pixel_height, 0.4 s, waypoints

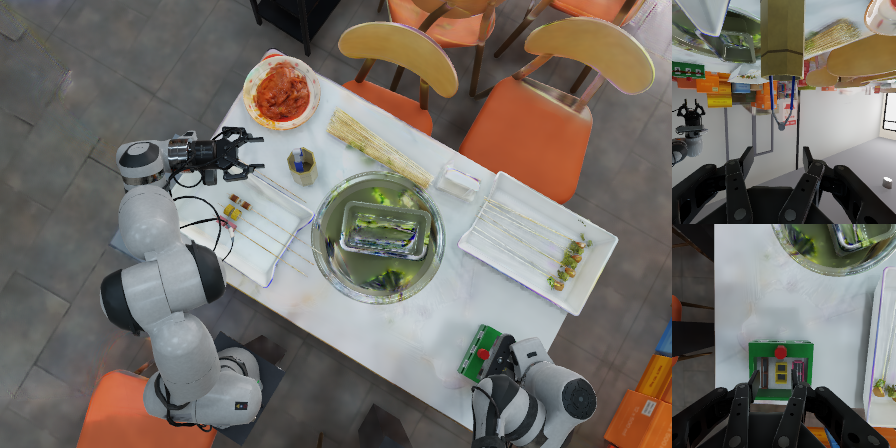R 407 1264 -177, -8 100 4, 47 0 88, 44. L -195 1216 354, 100 3 5, -5 1 100, 66. Camera 1475, 0 99 14, 100 0 0

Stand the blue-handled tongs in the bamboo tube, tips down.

done
